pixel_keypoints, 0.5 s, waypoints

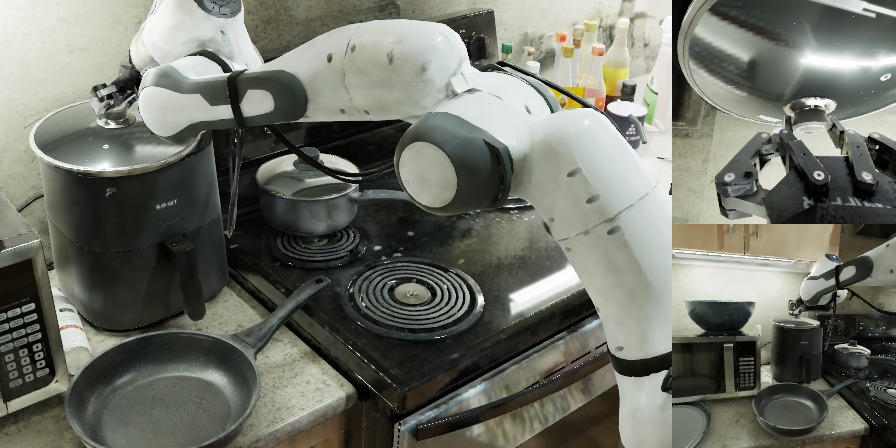R -348 -183 1308, -58 30 76, -66 37 -65, 47. Camera 791, 0 -87 -50

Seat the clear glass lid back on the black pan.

R313263485289311477274319496
